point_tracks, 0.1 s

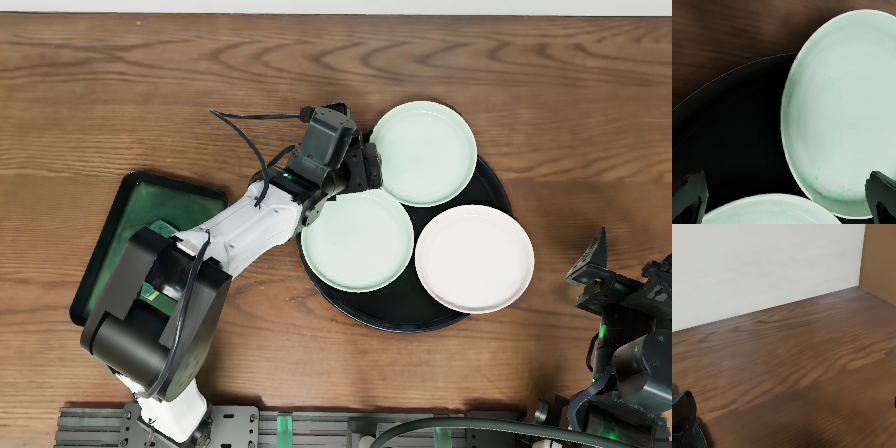R 379 34 699, 36 -82 44, 93 36 -8, 96. L 30 -98 891, 40 -26 88, 90 -8 -43, 75. Camera 899, -1 -32 -95
0: (625.9, 338.1, 0.646)
1: (593.6, 234.1, 0.704)
2: (683.2, 267.8, 0.695)
10: (323.1, 177.2, 0.786)
11: (382.6, 159.0, 0.871)
12: (328.2, 166.6, 0.912)

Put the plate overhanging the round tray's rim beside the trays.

0: (625.9, 338.0, 0.646)
1: (593.5, 234.1, 0.704)
2: (683.2, 267.9, 0.695)
10: (328.4, 171.1, 0.785)
11: (386.4, 150.6, 0.870)
12: (331.1, 159.4, 0.911)
